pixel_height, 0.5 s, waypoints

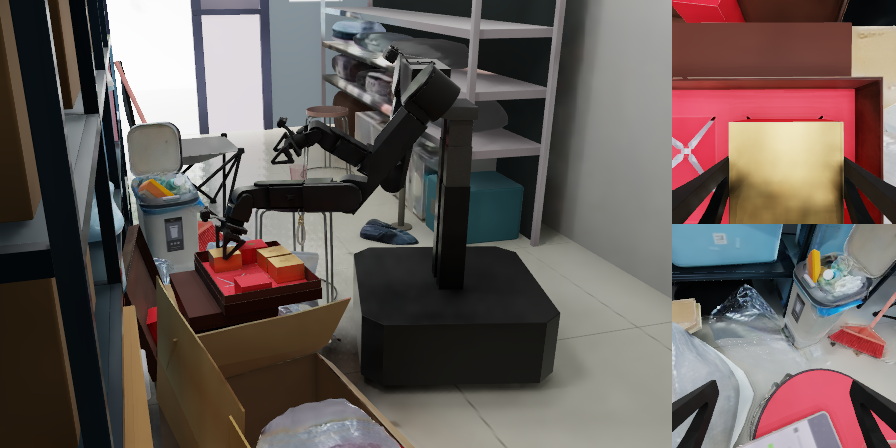R -212 571 2268, -85 52 10, 0 -19 98, 99. L -332 745 1803, -37 90 -23, -38 8 92, 80. Base. Camera 790, 0 34 94, 100 0 0

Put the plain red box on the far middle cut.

R276155219500500500499 L224250052501499497518 B500500500
